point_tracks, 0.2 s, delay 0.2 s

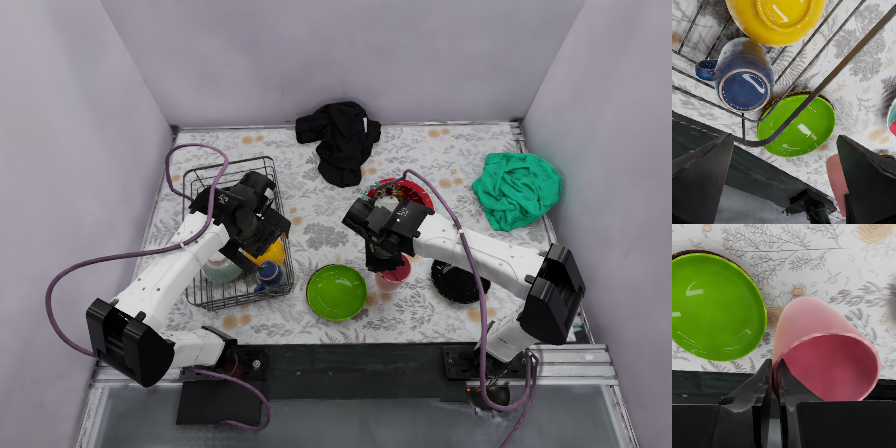R 94 95 885, -4 19 98, 100 -2 4, 5. L -148 58 879, 0 24 97, 60 -78 19, 84. Camera 960, -3 -51 -86
0: (386.5, 261.1, 0.767)
1: (372.2, 266.2, 0.885)
2: (383.0, 266.0, 0.886)
10: (260.1, 238.9, 0.763)
11: (284.5, 231.8, 0.889)
12: (255.3, 268.3, 0.869)

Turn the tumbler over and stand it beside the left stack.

0: (389.0, 269.4, 0.792)
1: (379.9, 274.9, 0.910)
2: (388.5, 274.7, 0.909)
10: (263.8, 242.5, 0.778)
11: (278.6, 240.3, 0.908)
12: (249.2, 274.7, 0.871)
